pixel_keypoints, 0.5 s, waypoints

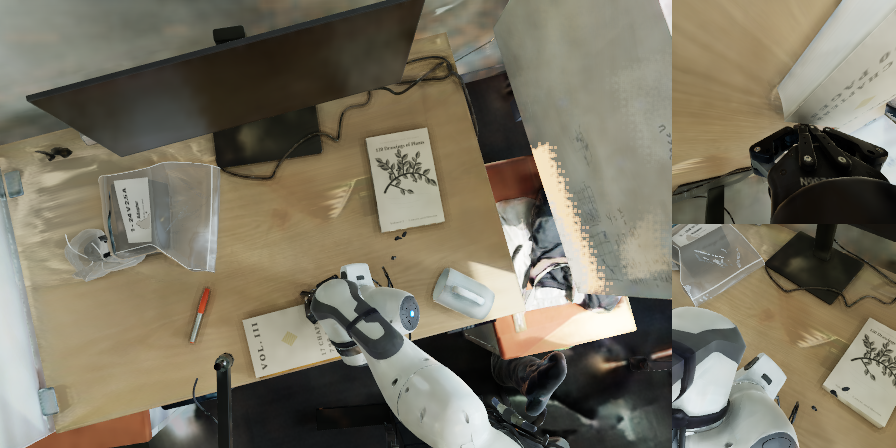R -72 173 1370, -63 0 78, -53 73 -43, 0. Camera 1408, -1 -9 -100

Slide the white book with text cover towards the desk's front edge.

R507635494480620496475630496
